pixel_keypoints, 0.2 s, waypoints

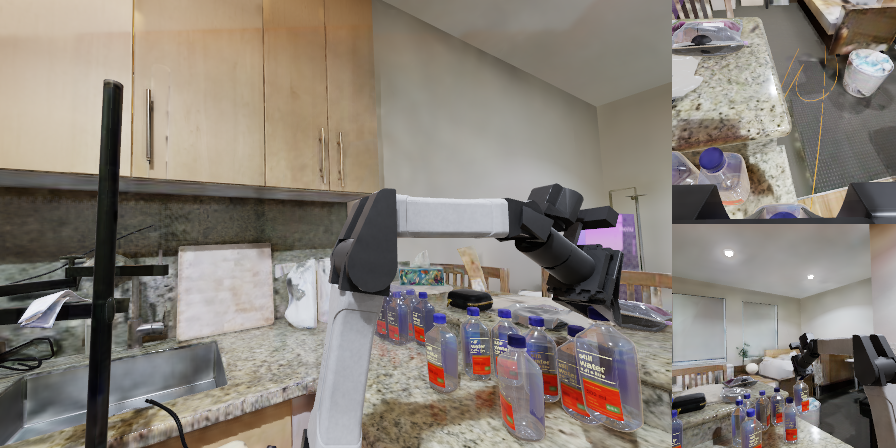R 451 159 454, 83 53 19, 30 -12 -95, 27. Camera 376, -3 -100 6

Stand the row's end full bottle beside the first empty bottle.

R701603460741655442755660497
